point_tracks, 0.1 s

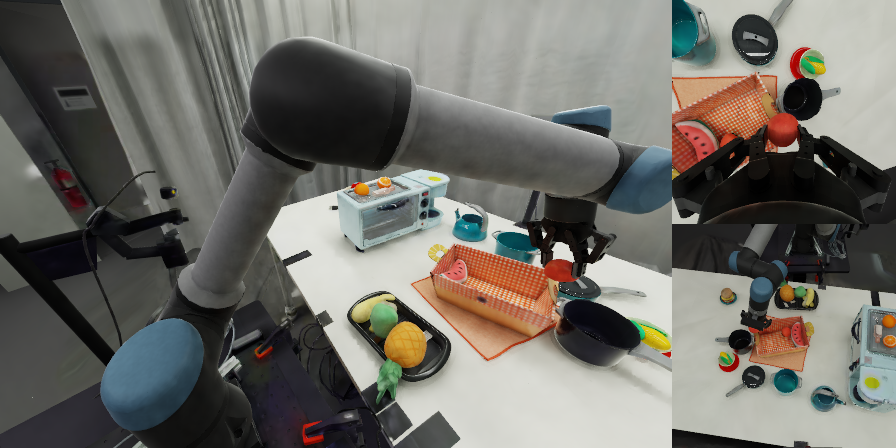R 475 86 510, 18 93 31, 35 23 -91, 42. Camera 558, -10 -87 -48
0: (568.6, 210.5, 0.473)
1: (545.1, 259.4, 0.538)
2: (580.5, 270.8, 0.482)

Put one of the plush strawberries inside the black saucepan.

0: (599.1, 228.1, 0.455)
1: (576.2, 278.1, 0.511)
2: (590.0, 283.3, 0.492)
